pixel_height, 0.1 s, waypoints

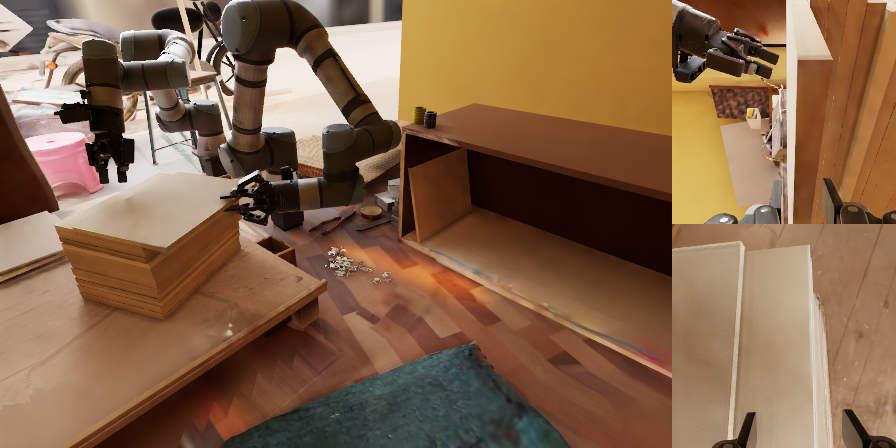R -560 367 902, 2 92 -40, -92 16 34, 61. L -269 403 834, -99 1 -14, 1 100 0, 30. Camera 614, -2 49 87, 100 3 0

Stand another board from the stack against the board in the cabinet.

R113180247499501501499 L221203211500500500501
